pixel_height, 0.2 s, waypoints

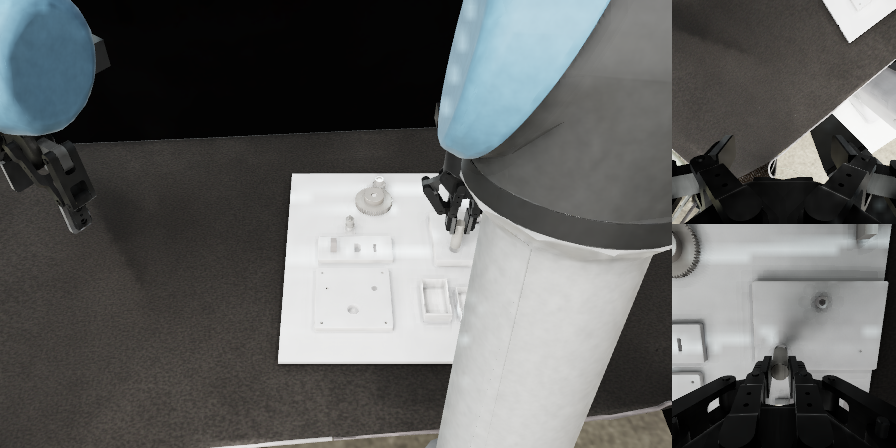R 184 637 622, 0 100 0, 100 0 0, 15. L -279 406 424, -2 100 1, 80 2 -60, 85. Camera 717, 0 72 70, 100 0 0

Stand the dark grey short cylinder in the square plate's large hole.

R451224080499500501485 L050202311
